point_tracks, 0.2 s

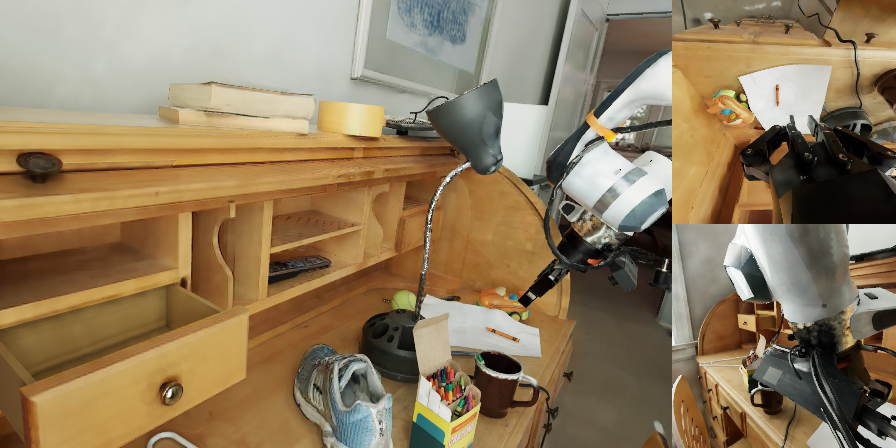R 392 151 871, -46 74 49, -59 15 -79, 25. Camera 451, 10 -96 -25
0: (570.6, 256.8, 0.813)
1: (530.2, 294.9, 0.889)
2: (524.9, 301.2, 0.854)

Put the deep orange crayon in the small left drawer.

0: (559.2, 261.0, 0.866)
1: (524.9, 299.0, 0.939)
2: (519.5, 304.9, 0.904)
